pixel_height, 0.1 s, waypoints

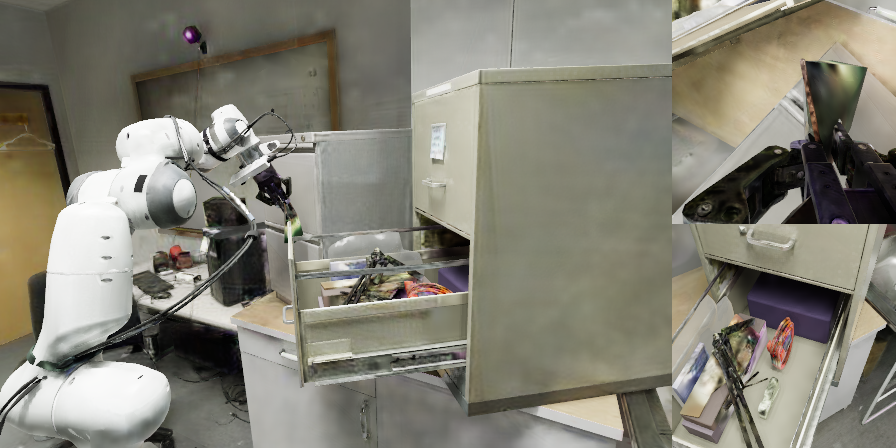R -167 209 1126, 46 88 10, -87 42 27, 15. Camera 659, -1 23 97, 100 5 0

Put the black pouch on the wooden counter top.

R285244318491485503486
